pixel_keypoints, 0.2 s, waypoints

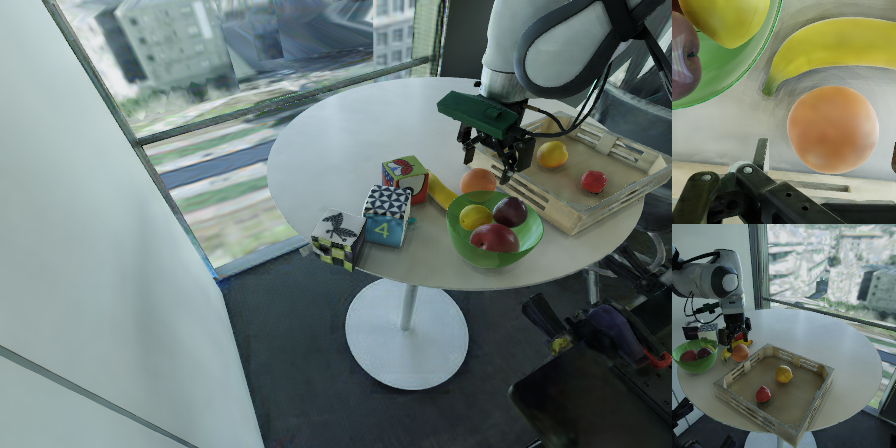R 311 -107 667, 11 71 70, -51 -56 65, 88. Camera 496, -9 -70 -71

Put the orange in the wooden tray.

R654366543661459544624425533
